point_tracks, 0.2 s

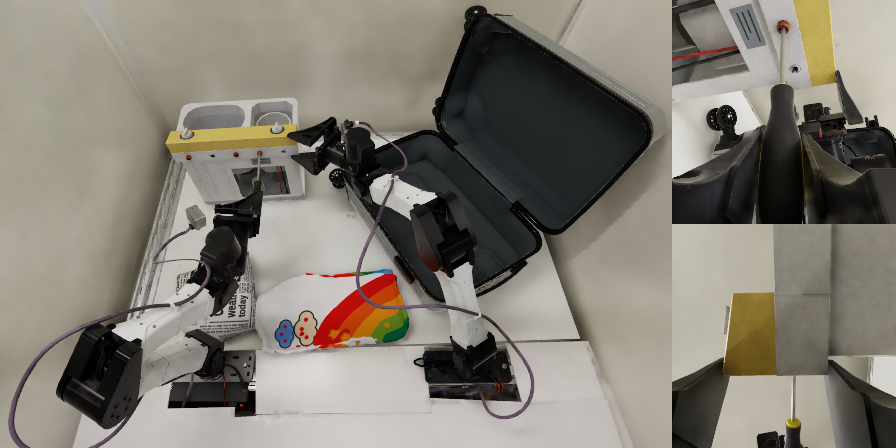R -105 -204 952, -81 -47 35, 4 55 84, 70. L -193 -60 883, -4 -84 54, 20 -54 -82, 27. Camera 949, -2 -53 -85
0: (332.9, 164.4, 0.910)
1: (293.2, 132.1, 0.915)
2: (297.9, 157.3, 0.990)
10: (251.4, 242.1, 0.818)
11: (256.0, 193.0, 0.864)
12: (255.7, 204.5, 0.902)

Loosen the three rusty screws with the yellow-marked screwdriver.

0: (332.3, 165.0, 0.909)
1: (293.6, 138.8, 0.931)
2: (296.2, 152.7, 0.972)
10: (250.4, 243.5, 0.819)
11: (253.2, 197.7, 0.876)
12: (257.1, 202.4, 0.892)
